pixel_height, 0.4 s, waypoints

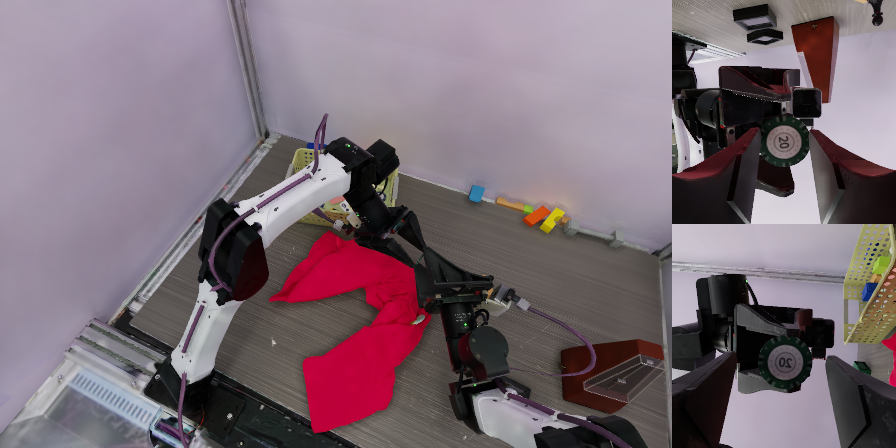R 172 599 337, -7 -13 99, -3 99 13, 69. L 149 606 357, 56 72 -41, 65 -7 76, 38. Camera 803, 0 82 58, 100 0 0

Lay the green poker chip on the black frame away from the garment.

R427262204500500500462 L414254199500500500493
